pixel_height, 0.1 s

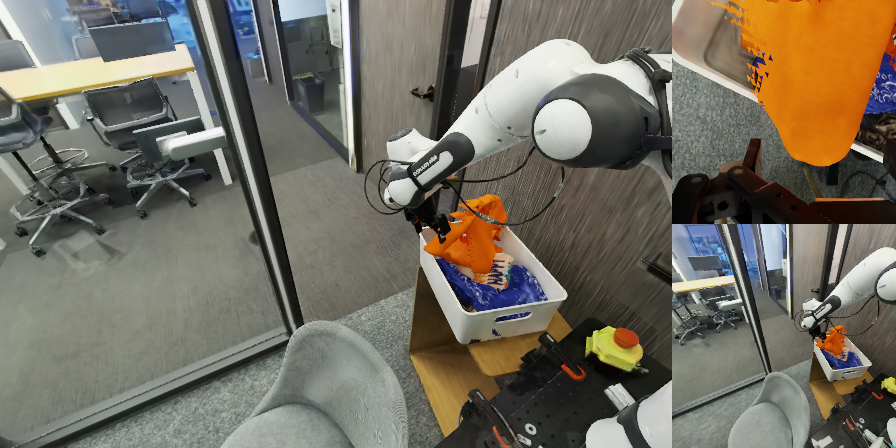R 230 698 718, 30 95 -9, 55 -25 -79, 85. Camera 933, -6 65 76, 100 8 0

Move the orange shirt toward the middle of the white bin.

R432247200491493504501
